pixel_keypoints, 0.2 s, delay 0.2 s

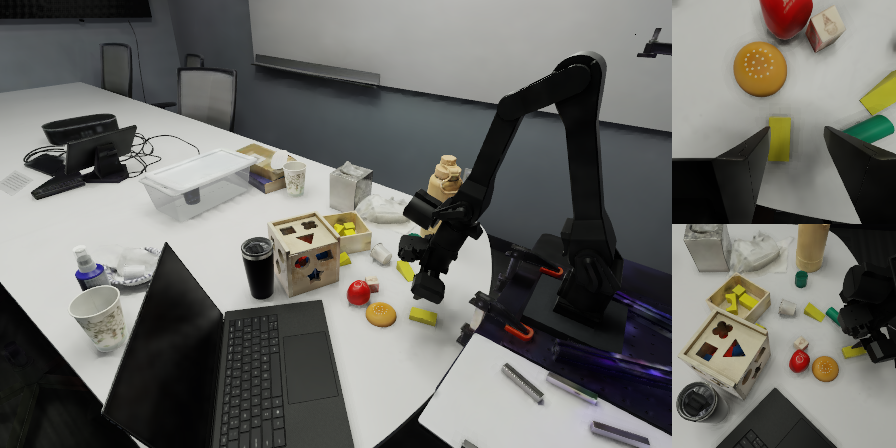R 188 145 799, -26 76 60, 32 -52 79, 48. Camera 618, 2 -85 -53

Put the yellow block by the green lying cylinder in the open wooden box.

R613550479586622478592593480
